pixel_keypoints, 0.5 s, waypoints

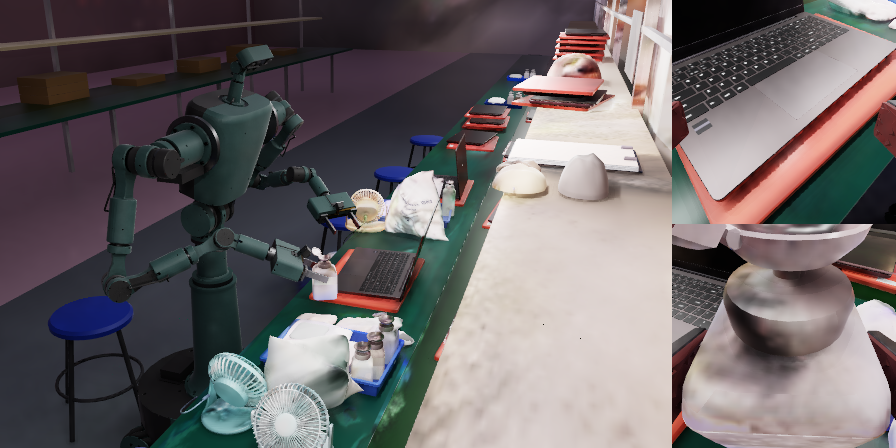R -38 133 1716, 90 35 25, 13 34 -93, 65. L 33 12 2131, 45 68 -58, -87 17 -47, 86. Camera 853, 0 -94 -34

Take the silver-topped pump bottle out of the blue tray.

R439571530476582528481597543 L494470500495510499524501501
